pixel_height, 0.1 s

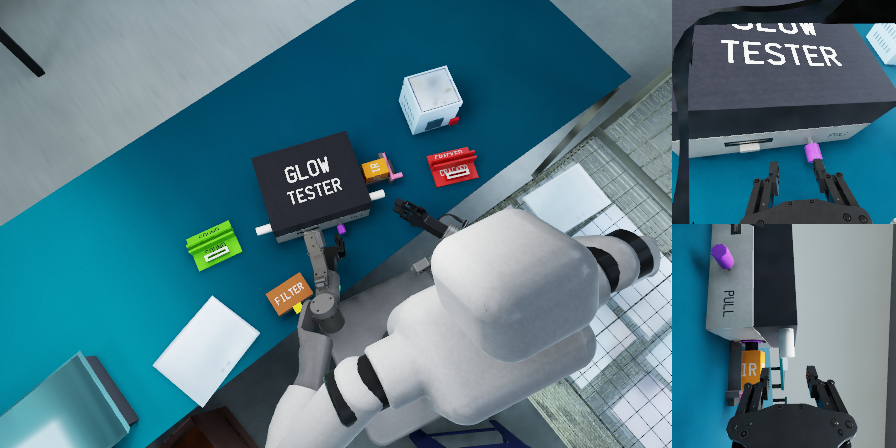R 177 1150 378, -84 3 54, -1 -100 4, 41. L -10 1182 292, 1 57 82, 95 -26 17, 39. Camera 1263, 1 96 27, 100 -1 0

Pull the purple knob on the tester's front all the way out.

R399206112500500500501 L331240074499497497501
